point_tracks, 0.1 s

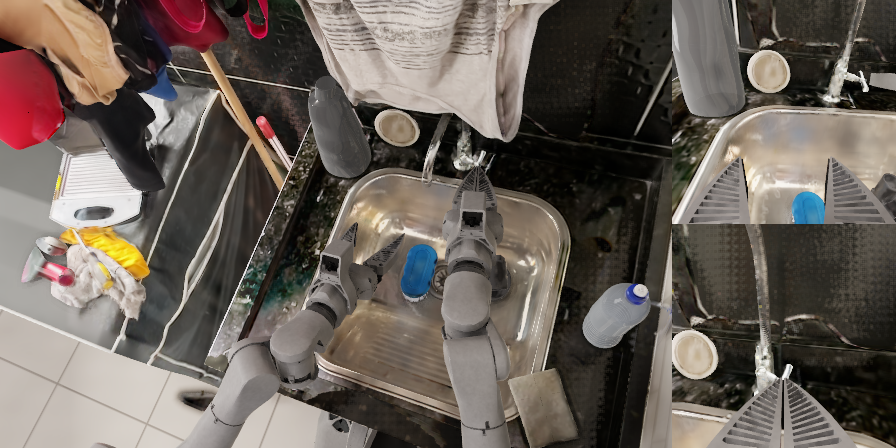R 270 -95 1019, 23 -71 66, 96 7 -26, 0. L 84 22 1067, 44 -54 71, 89 21 -40, 91. Camera 1197, -21 -42 -88
0: (473.4, 218.9, 0.940)
1: (471.8, 174.4, 1.022)
2: (482.6, 174.8, 1.016)
10: (352.4, 271.1, 0.982)
11: (403.8, 241.0, 1.045)
12: (352.5, 229.0, 1.089)

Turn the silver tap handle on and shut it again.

0: (472.4, 219.0, 0.949)
1: (470.7, 174.6, 1.030)
2: (481.4, 175.1, 1.025)
10: (352.5, 271.1, 0.982)
11: (404.3, 241.1, 1.045)
12: (352.3, 229.0, 1.090)
